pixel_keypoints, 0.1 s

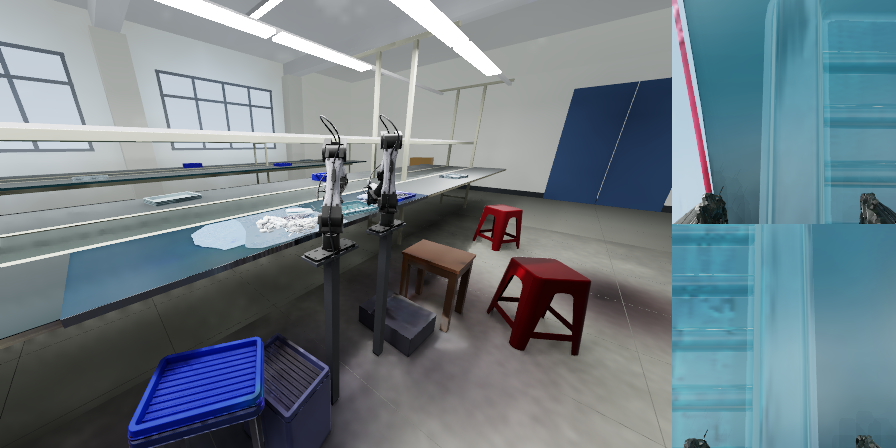R 218 -129 1442, -35 57 74, 84 -17 52, 42. L -44 -89 1330, -36 56 75, 84 -16 52, 41. Camera 371, 0 -95 -32

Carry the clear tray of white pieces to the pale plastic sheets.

R544449500532470503538468497 L500457500496477497489478504
